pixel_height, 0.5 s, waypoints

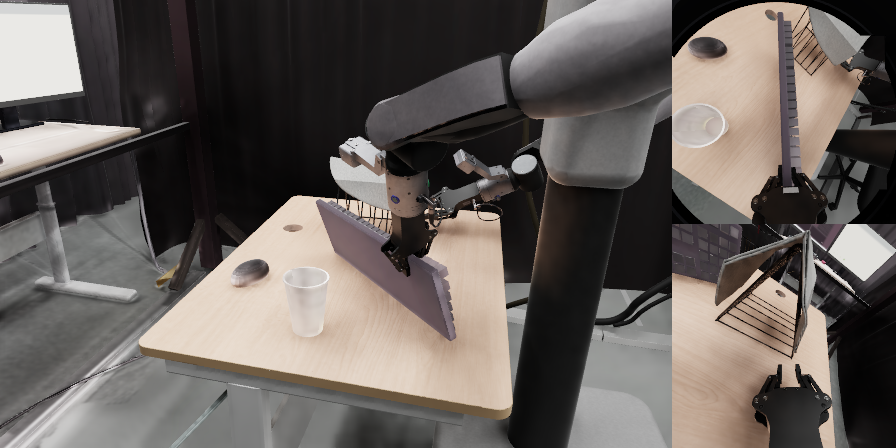R 237 462 1243, -87 46 19, -4 -44 90, 24. L 121 371 750, 14 90 41, 84 -32 43, 15. Camera 501, 0 37 93, 100 0 0

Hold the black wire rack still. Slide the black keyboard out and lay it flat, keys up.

R445203063501499500501 L435262113519460473485
